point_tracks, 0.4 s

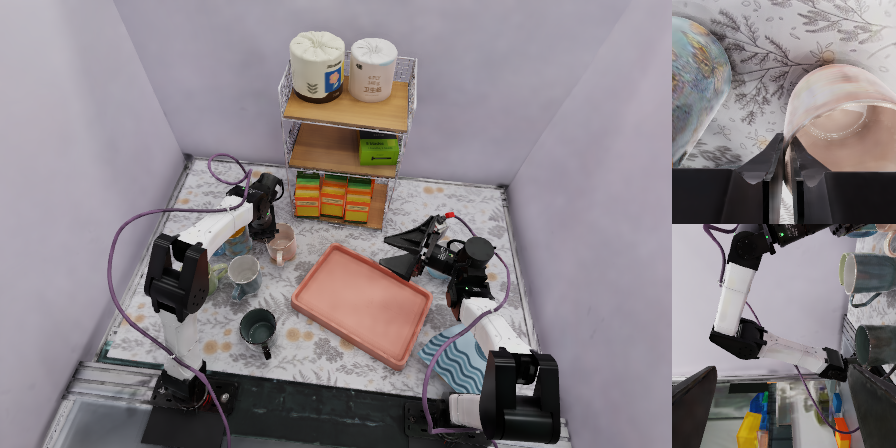R 119 59 817, -88 -40 26, -2 57 82, 90. L -205 42 1044, -10 23 97, 98 -13 13, 5. Camera 968, 3 -56 -83
0: (438.4, 272.5, 0.786)
1: (391.7, 236.7, 0.772)
2: (385.0, 261.7, 0.862)
10: (261.5, 229.3, 0.928)
11: (270.1, 237.7, 1.046)
12: (261.4, 238.8, 1.043)

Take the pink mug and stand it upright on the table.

10: (261.6, 230.0, 0.930)
11: (275.1, 237.7, 1.049)
12: (256.5, 240.5, 1.042)
